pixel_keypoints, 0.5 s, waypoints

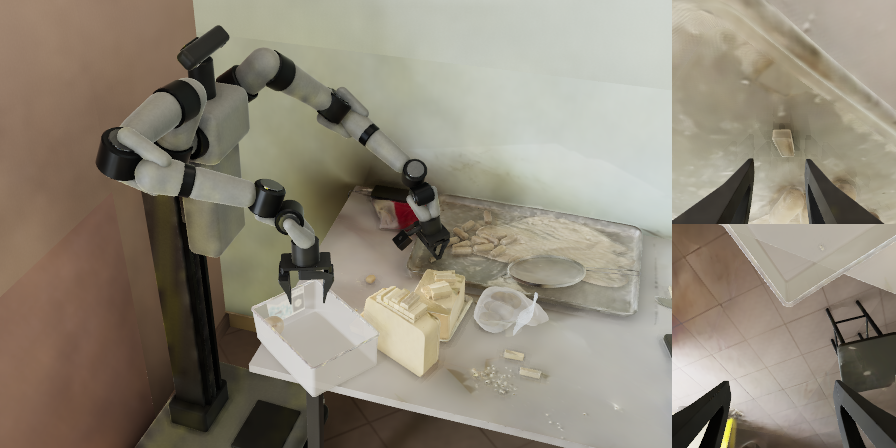R -60 154 1621, 2 90 44, 100 -3 3, 66. L 277 80 2159, 21 76 62, -35 -53 77, 32. Camera 1317, 0 -83 -56

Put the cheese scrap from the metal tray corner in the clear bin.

R470534500452611500490609500 L591504505592543507602561504
